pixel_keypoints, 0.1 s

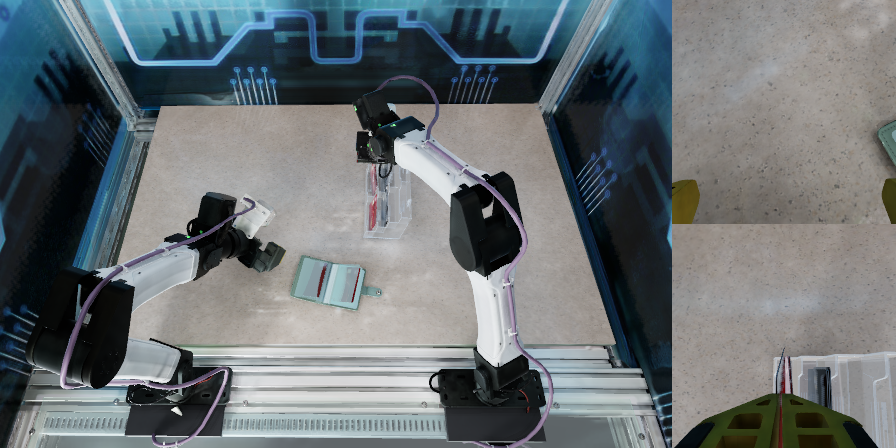R 93 -170 1039, -1 -9 100, 100 5 2, 0. L -164 34 989, 42 -5 91, 78 53 -33, 93. Camera 933, -1 -51 -86

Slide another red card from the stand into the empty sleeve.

R546382489537389491543389491 L393530500446545499408502501
